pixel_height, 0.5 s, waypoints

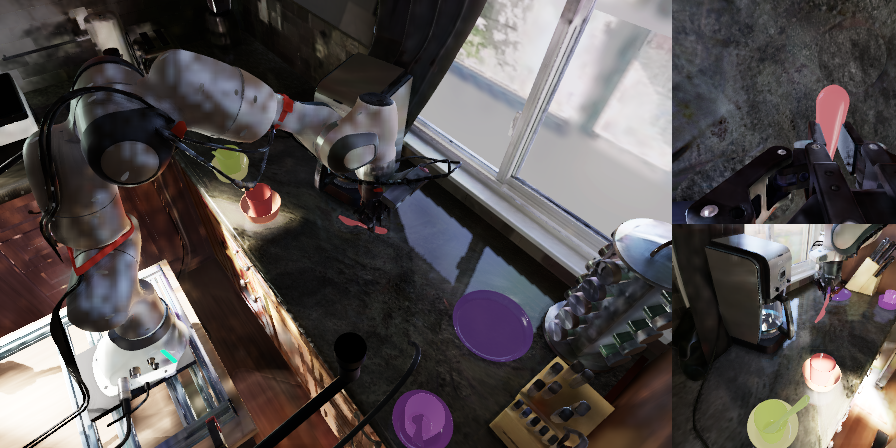R 96 784 673, 5 99 -9, -69 -3 -72, 18. Camera 915, 0 76 65, 100 0 0

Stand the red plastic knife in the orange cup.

R308180214470484460482
